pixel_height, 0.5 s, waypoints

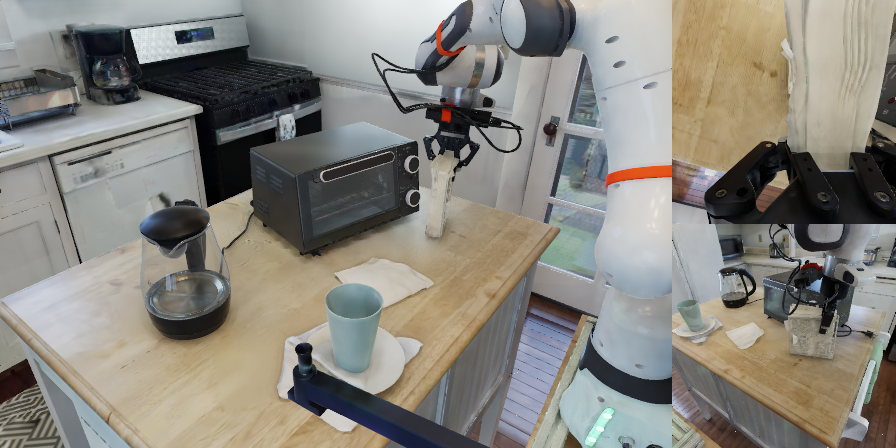R 275 488 1139, -8 99 -12, -94 -4 35, 34. Camera 611, 0 48 88, 100 0 0

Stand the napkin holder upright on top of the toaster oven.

R448160163499500500466
